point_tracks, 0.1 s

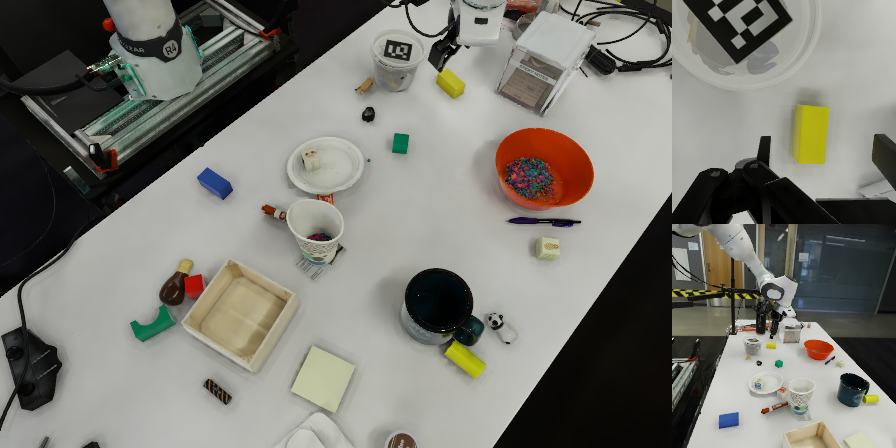R 234 -340 929, 1 18 98, 75 -65 11, 73. Camera 764, -1 -47 -88
0: (468.6, 18.7, 0.811)
1: (435.4, 69.7, 0.924)
2: (468.7, 41.4, 0.934)

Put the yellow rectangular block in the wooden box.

0: (484.4, 26.1, 0.839)
1: (442.9, 76.8, 0.941)
2: (478.2, 57.9, 0.964)
